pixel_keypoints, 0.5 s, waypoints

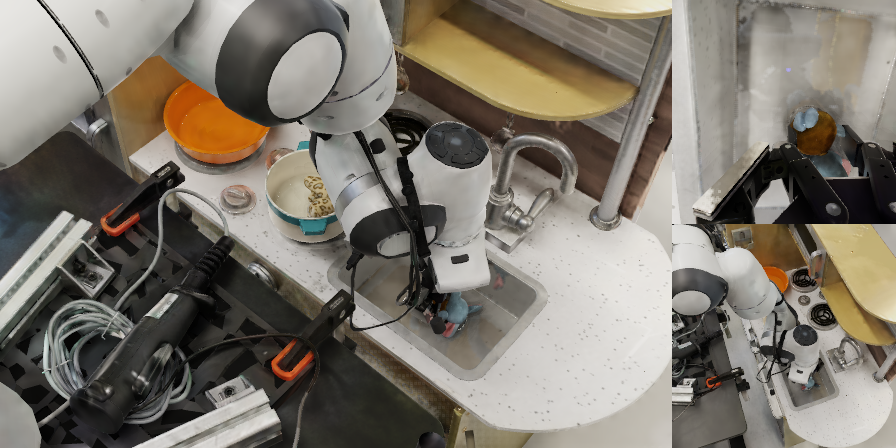R 141 108 1293, 3 57 82, 57 -68 45, 46. Camera 1035, 0 -62 -79

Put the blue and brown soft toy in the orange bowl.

R609444400591536417602514404
